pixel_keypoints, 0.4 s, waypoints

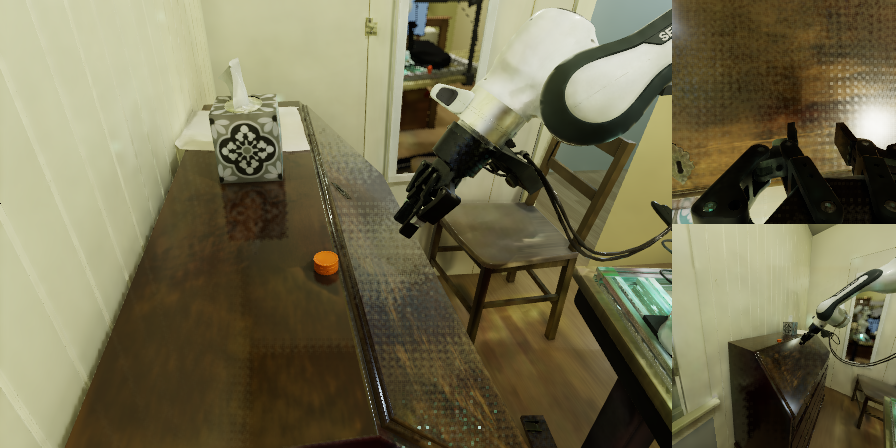R 109 -1 670, -54 76 36, 5 46 -89, 40. Camera 744, 0 -84 -54

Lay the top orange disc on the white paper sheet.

R585374241522464294523504271
